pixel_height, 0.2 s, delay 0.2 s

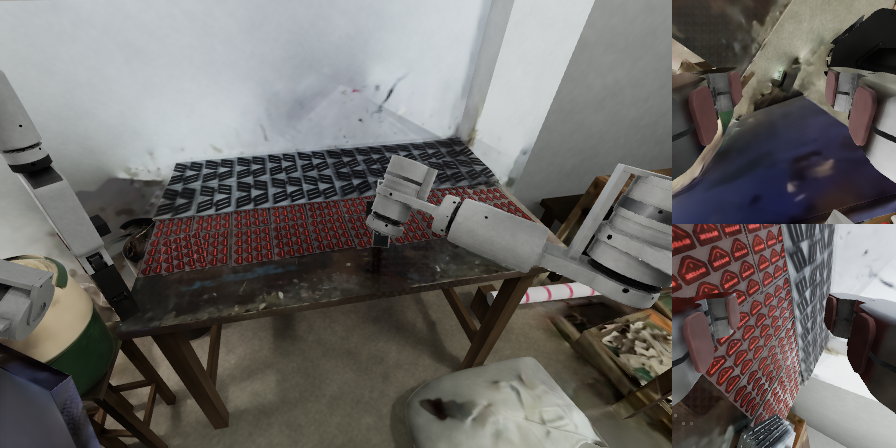R 141 592 805, 13 52 85, 11 -86 50, 101. L -433 512 392, 2 100 -6, 74 -5 -67, 102. Base. Camera 698, 0 64 77, 100 0 0

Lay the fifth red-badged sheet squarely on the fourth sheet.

R381205103 L117297186500500500500 B500500500
